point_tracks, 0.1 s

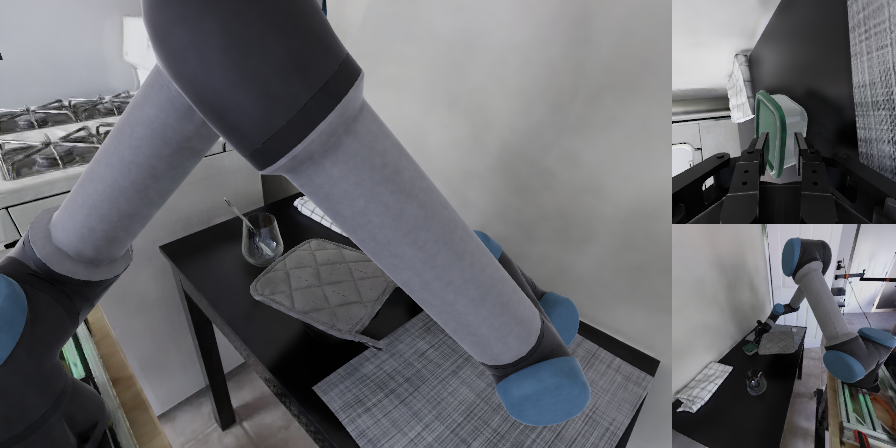R 165 106 743, -40 -8 91, 17 97 16, 24. Camera 527, 1 -85 -53
0: (461.3, 291.8, 0.633)
1: (417.2, 266.7, 0.739)
2: (420.3, 287.6, 0.746)

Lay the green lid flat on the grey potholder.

0: (459.5, 291.3, 0.637)
1: (416.6, 272.1, 0.744)
2: (418.0, 281.6, 0.748)
